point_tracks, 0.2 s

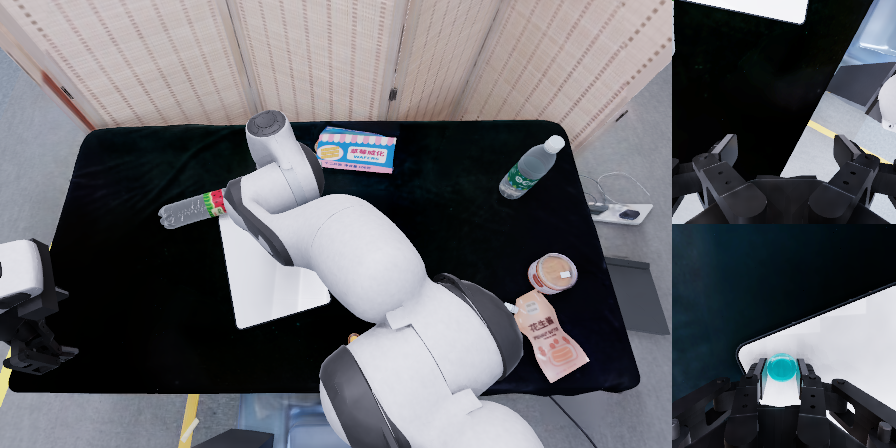R -115 -46 925, 2 39 92, -12 91 -39, 27. L -405 149 539, 2 42 91, 44 81 -38, 85. Camera 859, -1 -39 -92
0: (284.0, 182.7, 0.815)
1: (292.6, 198.0, 0.934)
2: (289.5, 214.3, 0.916)
10: (-6.8, 307.4, 0.430)
11: (69.9, 357.5, 0.519)
12: (59.4, 292.8, 0.559)

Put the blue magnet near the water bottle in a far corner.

0: (284.0, 182.7, 0.815)
1: (291.9, 201.6, 0.930)
2: (290.2, 210.6, 0.920)
10: (-6.8, 307.5, 0.430)
11: (70.0, 357.5, 0.519)
12: (59.4, 292.8, 0.559)
